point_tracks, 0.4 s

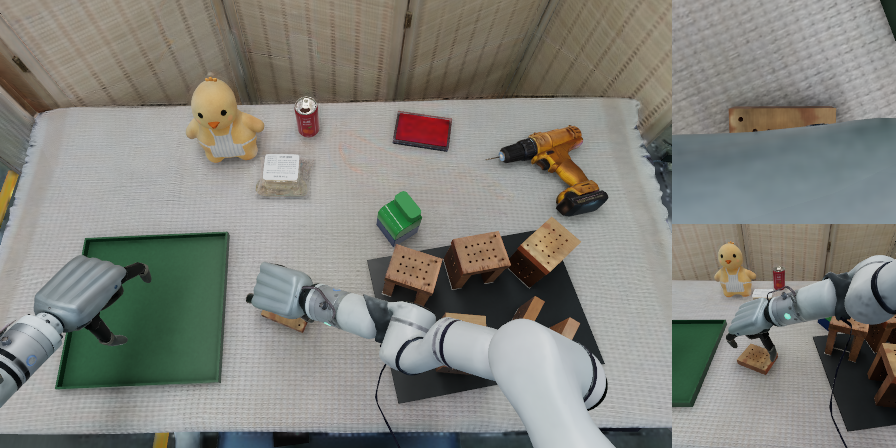R -96 152 871, -6 58 81, -92 -34 18, 98, tips -23 69 144, -25 156 149, -37 81 95, -41 87 70, -53 92 57. L -316 131 719, 35 45 82, 23 -89 39, 86, tips 0 74 139, 12 150 148, 23 82 97, 37 84 82, 59 86 88. Camera 902, -2 -41 -91
0: (283.4, 273.4, 0.774)
1: (313.8, 316.8, 0.861)
2: (257.3, 293.3, 0.882)
3: (-0.023, 0.069, 0.144)
4: (-0.025, 0.156, 0.149)
5: (-0.037, 0.081, 0.095)
6: (-0.041, 0.087, 0.070)
7: (-0.053, 0.092, 0.057)
10: (68.9, 281.3, 0.621)
11: (146.0, 276.7, 0.740)
12: (118.5, 342.2, 0.698)
13: (0.000, 0.074, 0.139)
14: (0.012, 0.150, 0.148)
15: (0.023, 0.082, 0.097)
16: (0.037, 0.084, 0.082)
17: (0.059, 0.086, 0.088)

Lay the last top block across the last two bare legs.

0: (285.0, 277.1, 0.791)
1: (316.1, 319.6, 0.878)
2: (258.2, 295.7, 0.899)
10: (68.7, 281.4, 0.621)
11: (146.4, 275.6, 0.740)
12: (117.9, 343.4, 0.697)
13: (0.000, 0.075, 0.139)
